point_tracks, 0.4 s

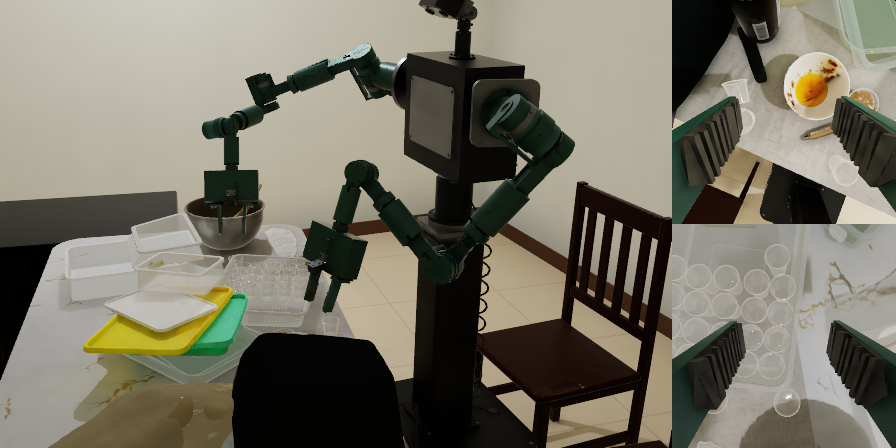R -291 14 2062, 3 99 -13, -100 2 -5, 58. L -38 171 1639, -28 95 12, -60 -27 75, 62. Camera 888, 0 -94 -34
0: (231.9, 187.0, 2.078)
1: (246.3, 228.8, 2.064)
2: (218.4, 229.5, 2.061)
10: (334.1, 249.5, 1.624)
11: (308.6, 294.2, 1.670)
12: (330.1, 307.1, 1.609)

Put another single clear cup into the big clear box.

0: (231.9, 189.4, 2.098)
1: (246.4, 230.9, 2.087)
2: (218.7, 231.6, 2.082)
10: (331.9, 256.9, 1.605)
11: (309.3, 302.5, 1.654)
12: (331.7, 315.4, 1.595)
